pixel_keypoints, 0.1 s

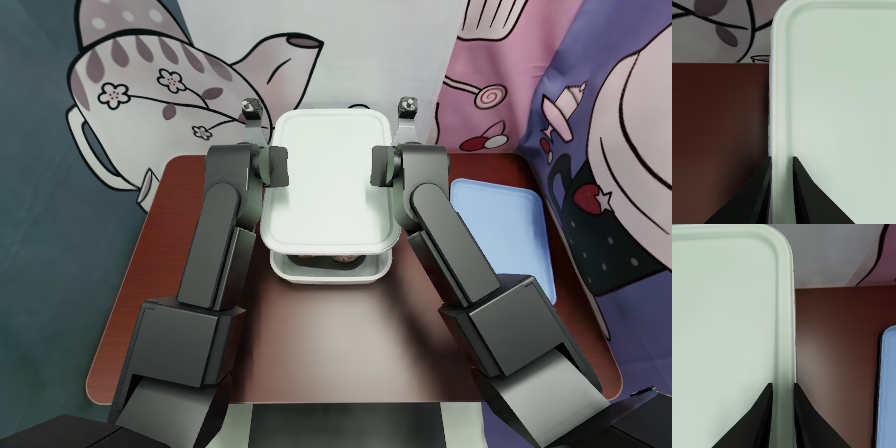R 107 -108 573, -3 -17 98, 100 3 3, 16. L -125 -107 577, 6 -16 98, 100 -1 -7, 16. Base. Camera 628, -1 -50 -86

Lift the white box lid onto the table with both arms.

R572416497550417498560417497 L413413493440414495430415493 B500500500
